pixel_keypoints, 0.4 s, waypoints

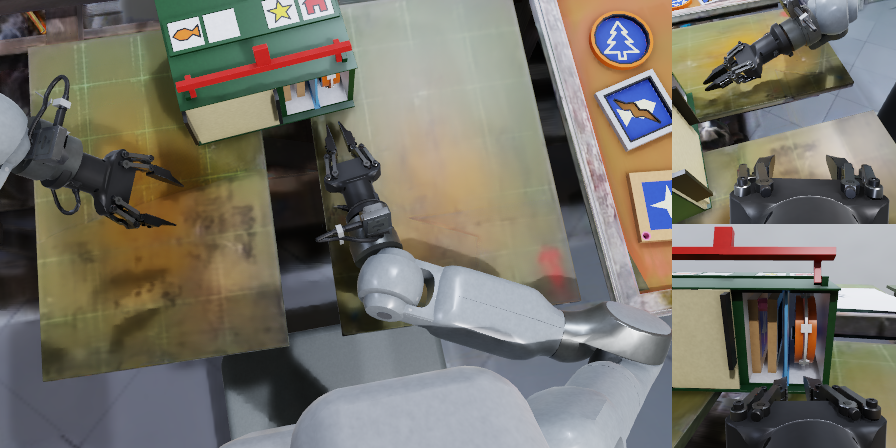R -3 -159 1166, -28 -81 51, 95 -30 6, 21. L -239 -30 1030, 64 26 72, -14 96 -23, 60. Camera 1153, 0 -24 -97

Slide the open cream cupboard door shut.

R484413425444360449470343452 L267432500333511500344430500
